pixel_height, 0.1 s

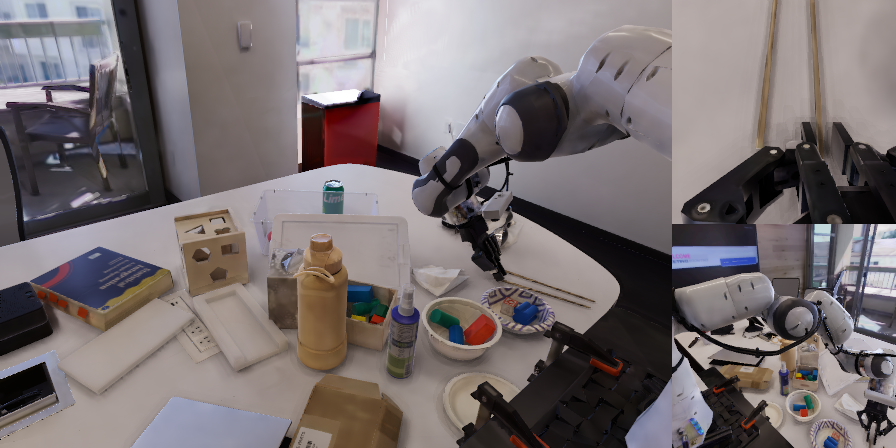R 422 632 931, 55 77 -34, -52 -1 -86, 19. Camera 650, 1 48 88, 100 -3 0

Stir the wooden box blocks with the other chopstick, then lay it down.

R501274019500500500499
